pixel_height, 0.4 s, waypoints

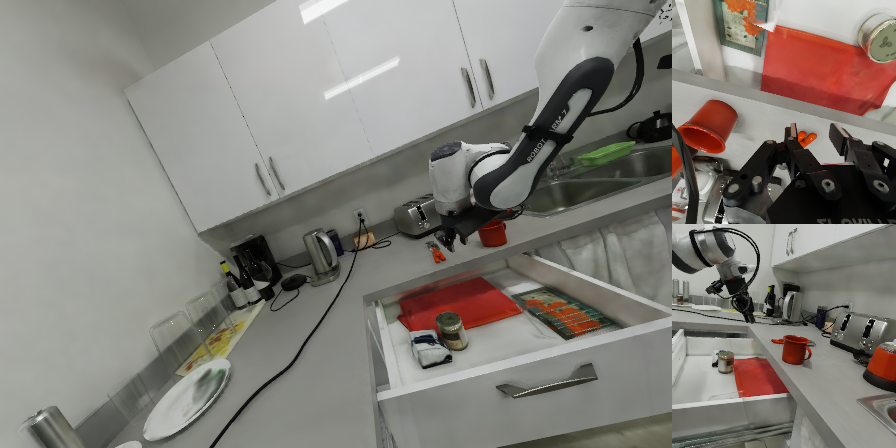R 303 313 663, 8 90 43, -98 14 -11, 42. Camera 413, -6 14 99, 93 38 0

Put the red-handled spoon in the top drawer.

R432236098477545521501
